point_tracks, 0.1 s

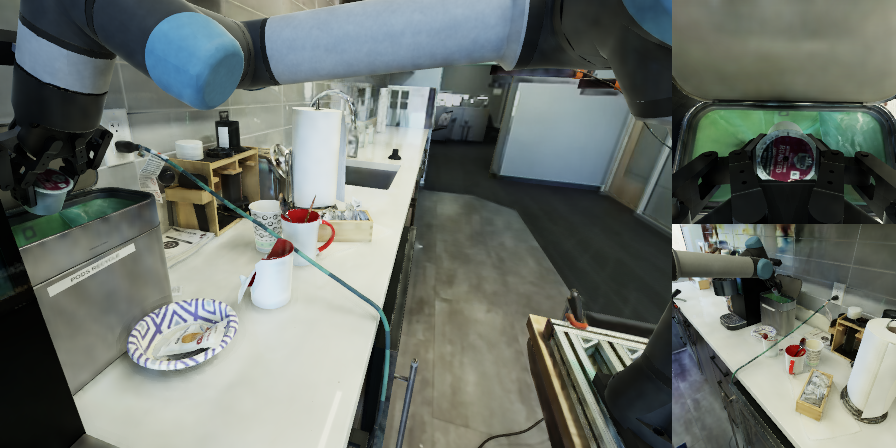R -362 -43 406, -53 73 44, 25 -37 90, 35. Camera 385, 5 -92 -39
0: (60.0, 103.8, 0.353)
1: (20.9, 195.9, 0.381)
2: (67.4, 183.9, 0.430)

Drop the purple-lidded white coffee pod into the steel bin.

0: (58.9, 101.9, 0.352)
1: (35.5, 190.1, 0.395)
2: (52.5, 185.8, 0.413)
